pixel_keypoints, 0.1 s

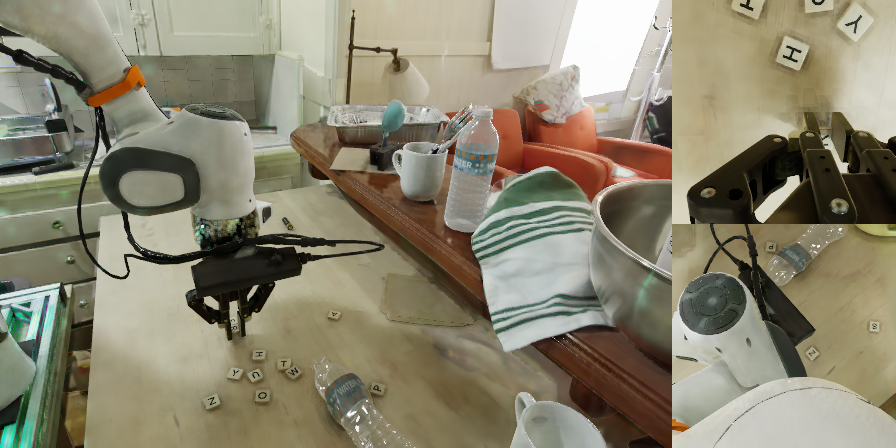R -162 169 644, -4 89 46, -90 16 -41, 17. Camera 474, 3 -89 -46

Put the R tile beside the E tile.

R395564515408653509395659520
